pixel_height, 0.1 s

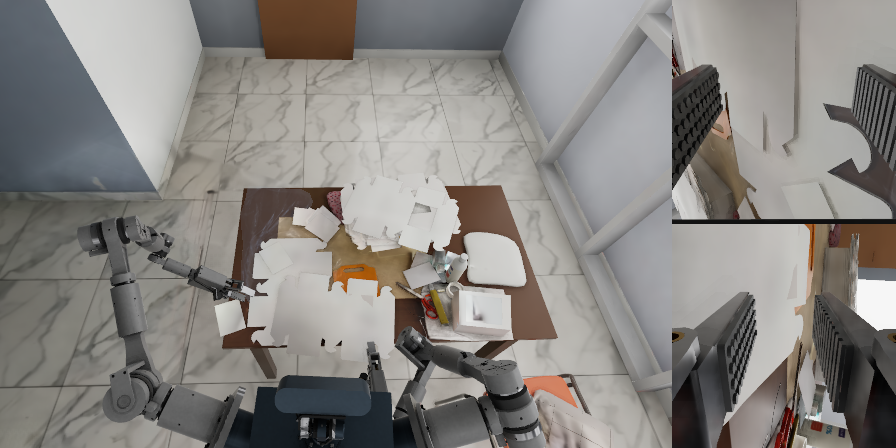R 151 1257 353, -7 31 95, -2 -95 31, 28. L -280 1228 528, 79 61 -10, -60 79 8, 61. Camera 1318, 2 83 56, 100 -3 0

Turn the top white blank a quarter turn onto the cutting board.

R370360051500502500481 L247296089500500500503
